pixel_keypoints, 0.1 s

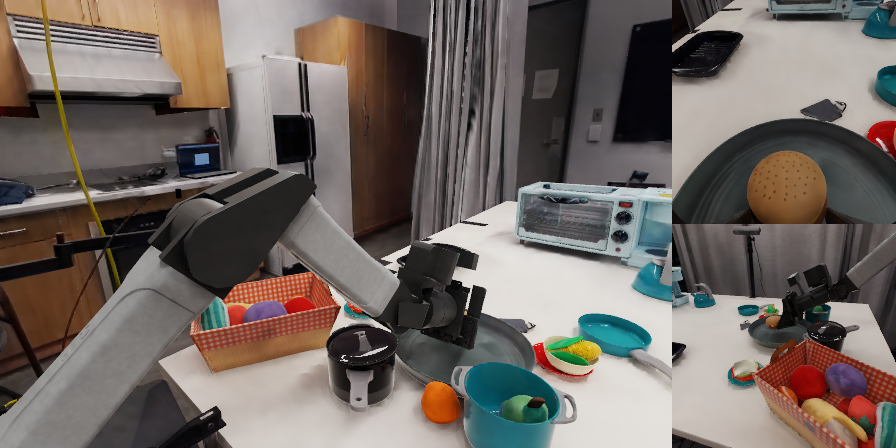R 211 197 645, 58 19 79, 78 15 -61, 60. Camera 423, -4 -96 -26

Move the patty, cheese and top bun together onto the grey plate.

R594670488600651486640672492
